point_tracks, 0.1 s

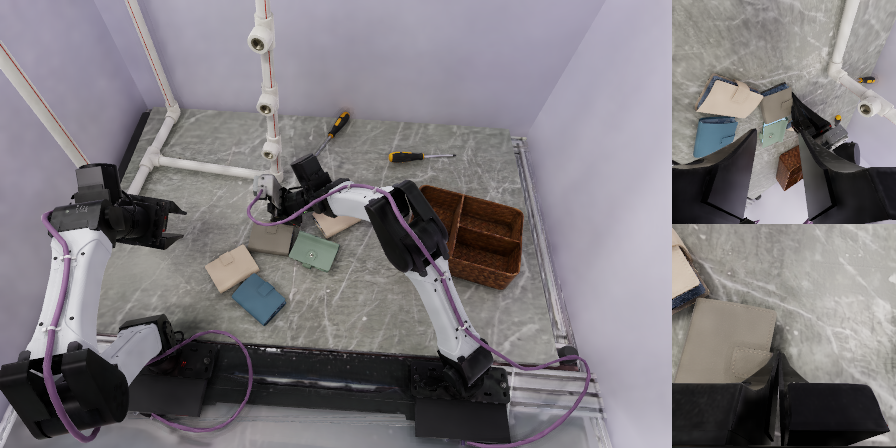R -162 -8 1045, -85 26 47, -4 -90 43, 0. L -330 0 847, 8 -2 100, 16 -99 -4, 44. Camera 910, 2 -52 -85
0: (311.0, 207.7, 0.989)
1: (272.4, 224.2, 1.041)
2: (272.7, 217.2, 1.049)
10: (144.3, 225.3, 0.727)
11: (178.5, 208.6, 0.845)
12: (174.1, 239.0, 0.848)

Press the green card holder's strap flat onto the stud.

0: (311.7, 207.5, 0.988)
1: (273.3, 224.2, 1.041)
2: (273.5, 217.2, 1.049)
10: (144.4, 225.4, 0.727)
11: (178.6, 208.6, 0.845)
12: (174.1, 239.2, 0.848)
